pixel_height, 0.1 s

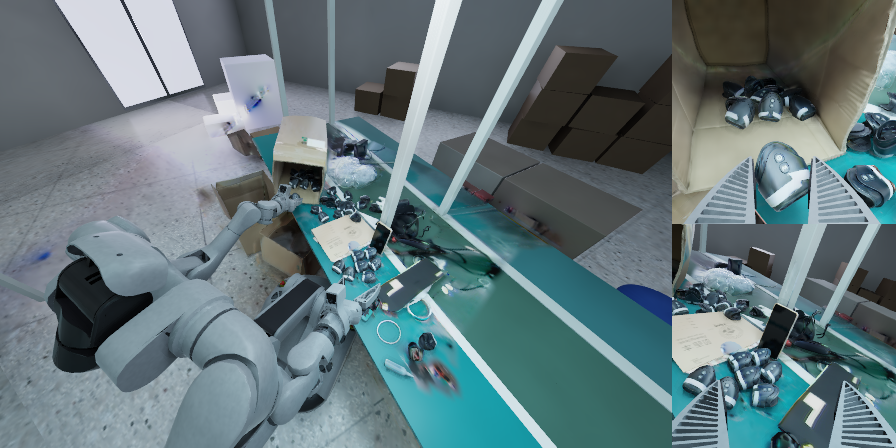R 89 685 361, 45 40 80, 89 -31 -35, 119. L -215 773 912, 19 50 84, 95 12 -28, 59. Camera 871, 1 73 68, 100 -1 0

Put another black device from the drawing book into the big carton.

L294197097500498500497
